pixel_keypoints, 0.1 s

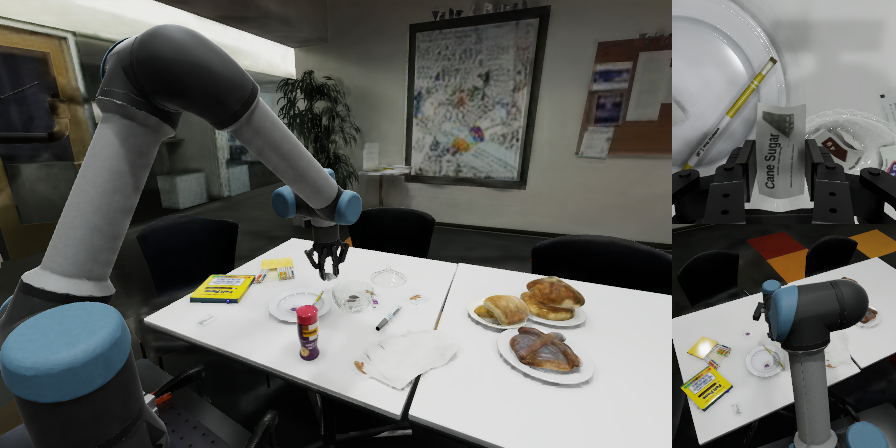R -20 143 976, 7 95 31, 92 -18 35, 29. Camera 527, -3 -96 -29

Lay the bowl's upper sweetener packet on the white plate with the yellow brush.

R470516521467572527479571508
